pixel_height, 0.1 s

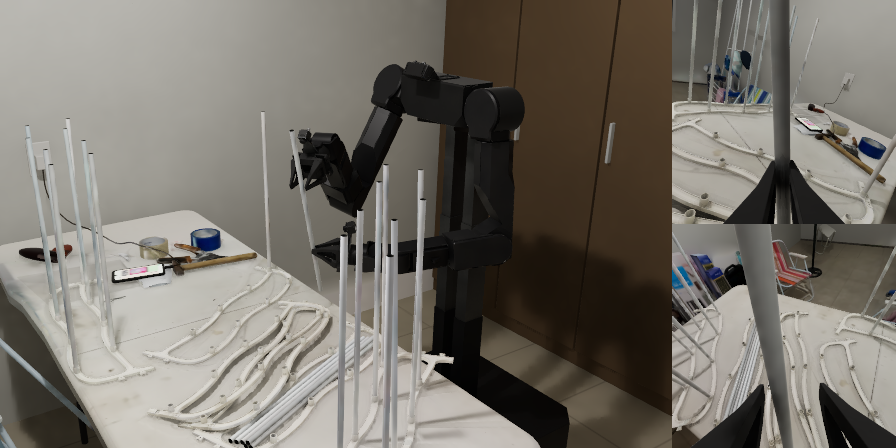R -93 526 1730, -38 45 -81, -89 5 44, 42. L -54 725 1774, -99 -9 9, 11 -27 96, 10. Camera 921, 0 34 94, 100 0 0

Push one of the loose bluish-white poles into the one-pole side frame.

R298185397501500501501 L315247207496501502490
